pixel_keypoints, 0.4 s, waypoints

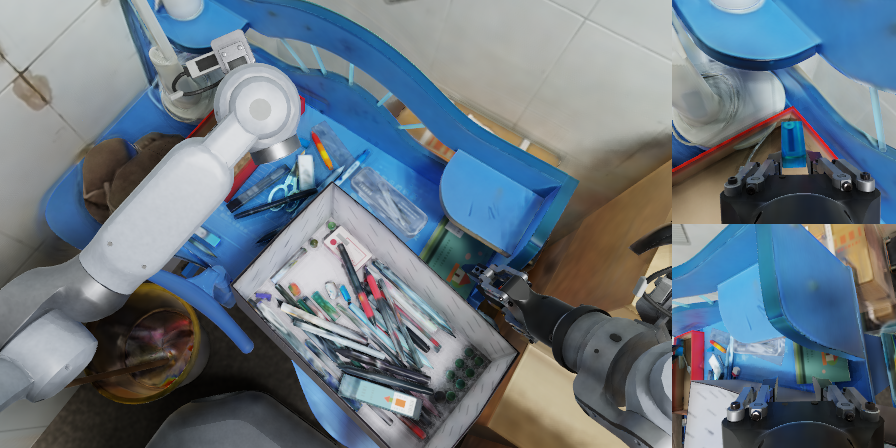R 184 73 662, -33 -23 91, 59 70 39, 40. L -122 -209 832, -11 -28 95, 92 -39 0, 26. Camera 780, 1 -32 -95

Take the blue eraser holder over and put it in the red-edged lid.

R701635499626558498650605500 L425323514437310512416323512
